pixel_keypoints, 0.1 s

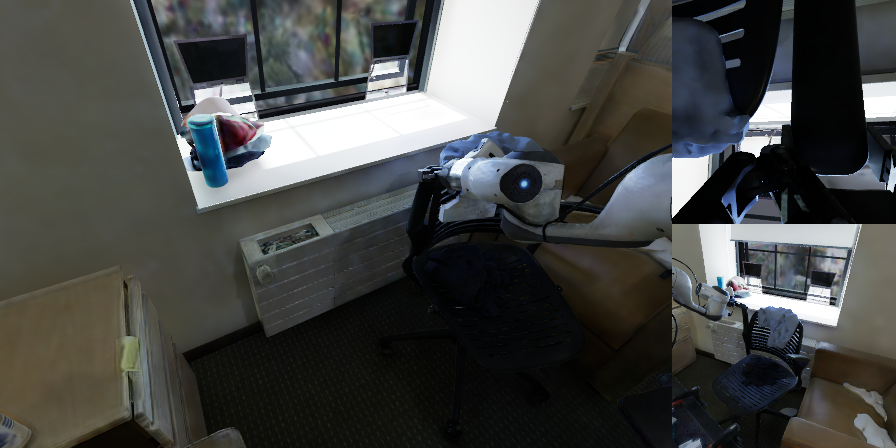R 266 -142 899, -17 -20 96, -98 10 -16, 54. Camera 583, 2 -75 -66

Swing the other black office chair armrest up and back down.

R624453489608440485596441492
